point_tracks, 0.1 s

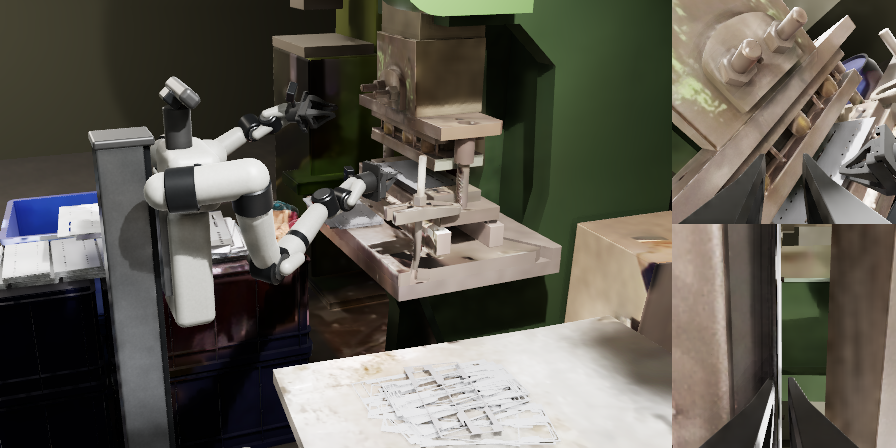R 161 -134 2150, 76 -22 61, 0 -94 -34, 8. L -9 -312 2142, 91 3 -41, -23 86 -45, 24. Camera 915, 0 -94 -34
0: (361.9, 183.9, 2.077)
1: (393.9, 180.6, 2.155)
2: (394.1, 170.8, 2.145)
10: (294.2, 112.4, 2.191)
11: (330.9, 117.4, 2.132)
12: (334.6, 104.9, 2.152)

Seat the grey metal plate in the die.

0: (361.6, 184.5, 2.077)
1: (393.5, 184.3, 2.158)
2: (394.0, 168.3, 2.142)
10: (294.2, 112.3, 2.191)
11: (330.8, 117.4, 2.132)
12: (334.5, 104.9, 2.152)
